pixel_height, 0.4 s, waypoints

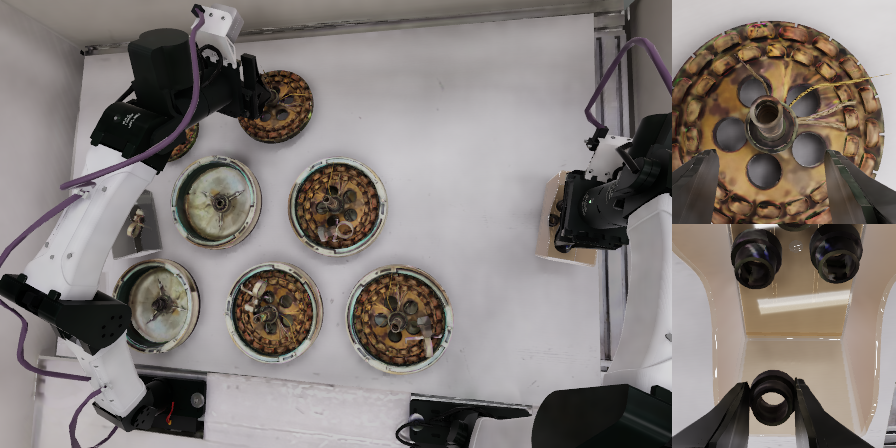R 250 632 31, -2 100 1, 98 2 -18, 22. L -263 577 297, 31 68 67, 92 -5 -38, 49. Camera 698, -19 98 9, 98 19 0

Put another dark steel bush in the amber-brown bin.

R567237047502500498479 L251086126501501499501
